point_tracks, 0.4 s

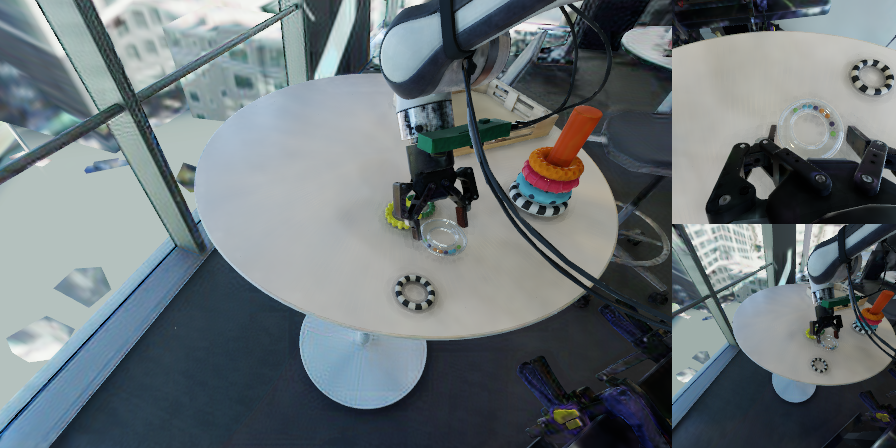R 187 17 574, 20 96 19, -94 25 -22, 88. Camera 443, 1 -69 -73
0: (431.4, 166.4, 0.551)
1: (467.5, 226.2, 0.586)
2: (414.2, 241.6, 0.562)

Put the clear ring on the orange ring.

0: (434.2, 171.3, 0.550)
1: (468.4, 231.1, 0.588)
2: (415.5, 246.0, 0.564)
